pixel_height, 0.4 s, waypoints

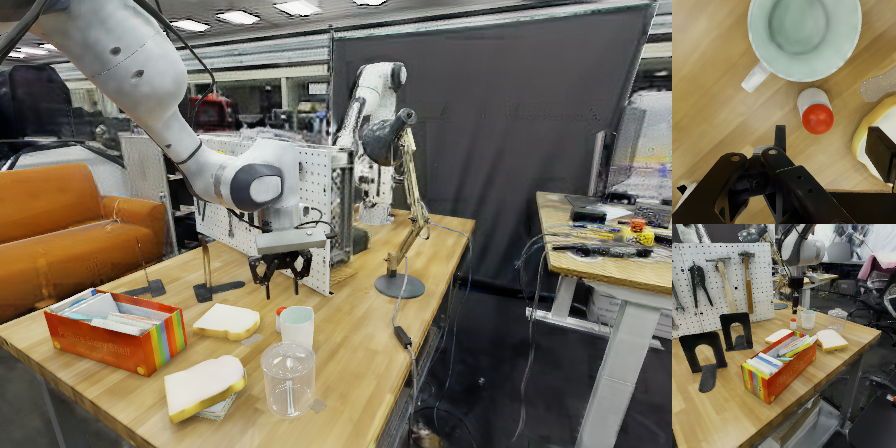R -120 383 680, -1 100 3, -95 1 -32, 60. Camera 486, 0 30 95, 100 -1 0

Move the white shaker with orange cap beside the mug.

R281290105497485499501
